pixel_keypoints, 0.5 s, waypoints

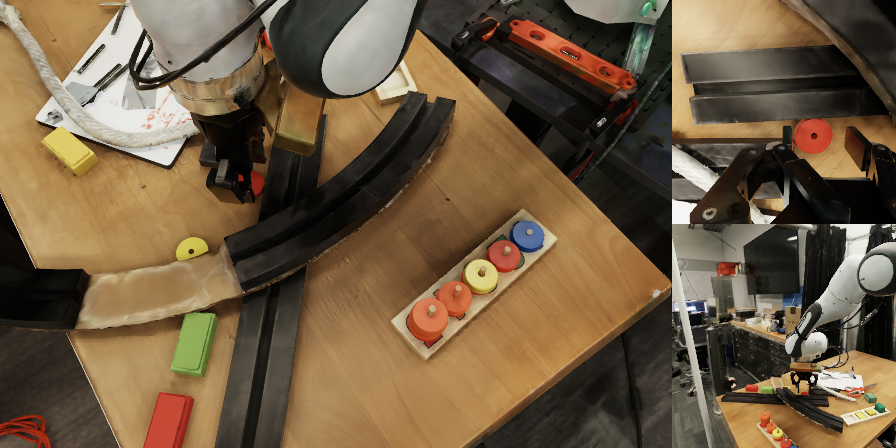R -100 -56 663, 5 46 89, -17 88 -44, 49. Camera 596, 1 -45 -89

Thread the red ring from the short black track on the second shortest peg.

R400346520424404516411471519
